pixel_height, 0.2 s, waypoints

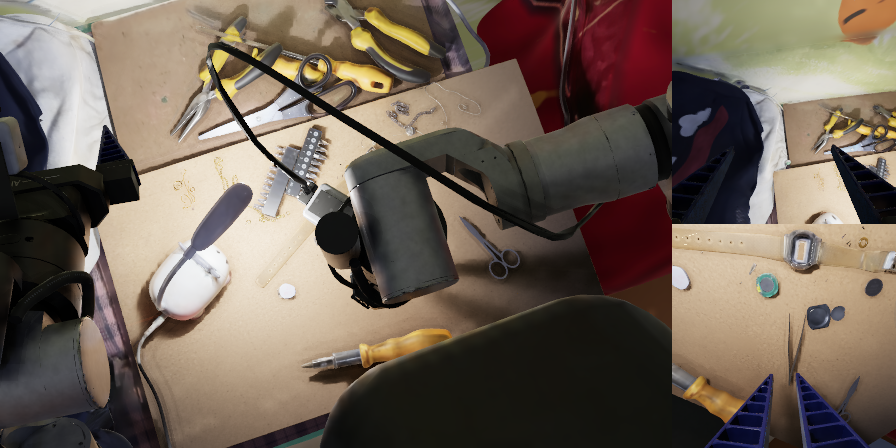R 72 994 107, 0 100 0, 56 0 83, 25. L -269 796 202, -14 58 80, 99 0 17, 103. Camera 1033, 0 99 15, 100 0 0

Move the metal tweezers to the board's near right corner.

R398259037500506500499
